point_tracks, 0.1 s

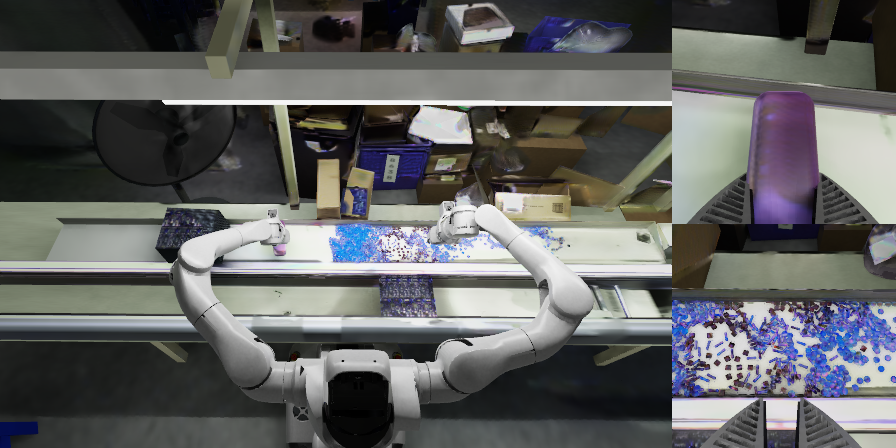R 361 60 1369, 0 21 98, 100 1 -1, 23. L -235 58 1553, -6 10 99, 99 -9 7, 48. Camera 1381, 0 -56 -83
0: (443.5, 234.6, 1.251)
1: (428.5, 240.4, 1.369)
2: (440.4, 240.5, 1.369)
10: (276.5, 235.8, 1.434)
11: (287.6, 237.1, 1.555)
12: (271.2, 238.6, 1.551)

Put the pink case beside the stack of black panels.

10: (256.6, 236.1, 1.438)
11: (264.2, 238.0, 1.558)
12: (258.4, 238.4, 1.557)
